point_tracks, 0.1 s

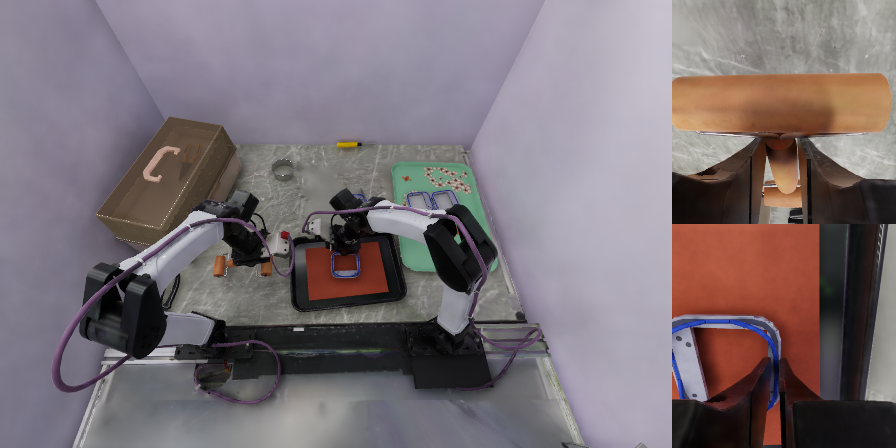R 21 87 910, -44 48 76, -4 -86 51, 9. L -234 100 828, 27 48 83, 5 86 -51, 23. Camera 862, 2 -50 -86
0: (362.2, 234.6, 0.818)
1: (343.0, 256.1, 0.902)
2: (342.5, 247.6, 0.917)
10: (229.4, 240.9, 0.728)
11: (253.0, 266.3, 0.817)
12: (254.3, 252.5, 0.839)

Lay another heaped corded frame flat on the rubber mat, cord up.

0: (362.1, 235.5, 0.823)
1: (343.1, 255.4, 0.910)
2: (342.8, 249.6, 0.920)
10: (229.4, 240.9, 0.728)
11: (253.4, 262.5, 0.823)
12: (254.1, 256.0, 0.833)
